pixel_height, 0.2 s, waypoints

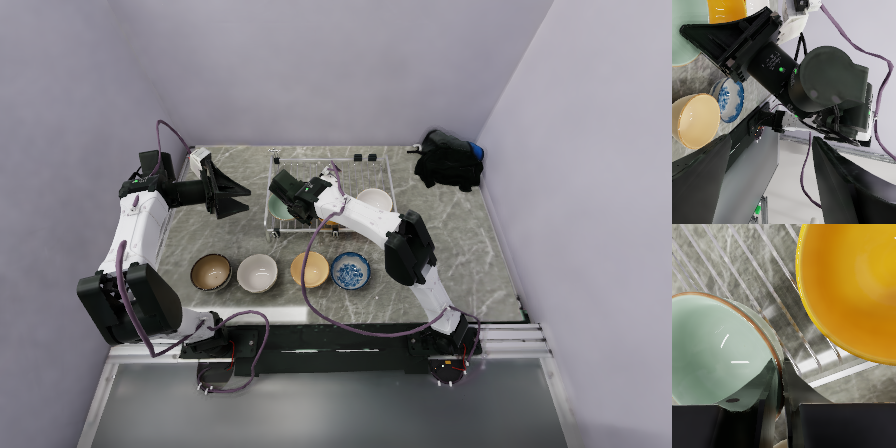R -89 743 482, 1 80 60, 79 36 -49, 6. L -217 586 420, 87 30 40, 32 -95 1, 67. Camera 855, 2 86 51, 100 -2 0

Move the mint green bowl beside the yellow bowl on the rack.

R304217081495501499494 L244198269500499501499
